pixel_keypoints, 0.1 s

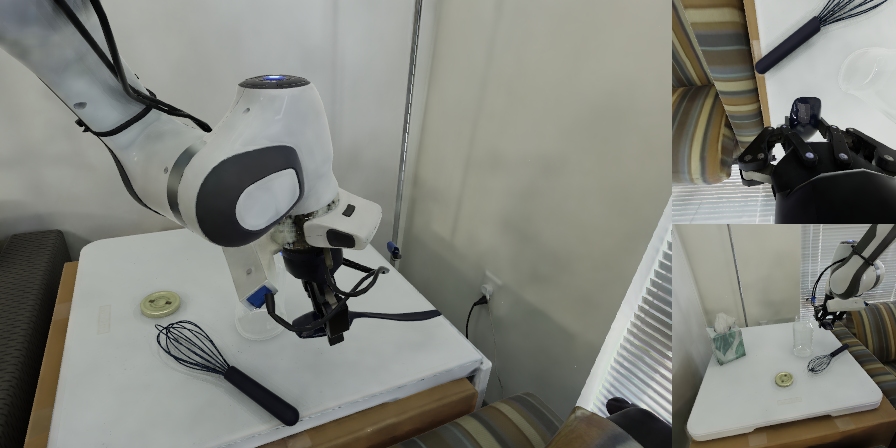R -12 141 597, 13 81 56, -37 -49 79, 54. Camera 477, 6 -89 -44

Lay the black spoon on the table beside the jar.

R475592508502692537492669483
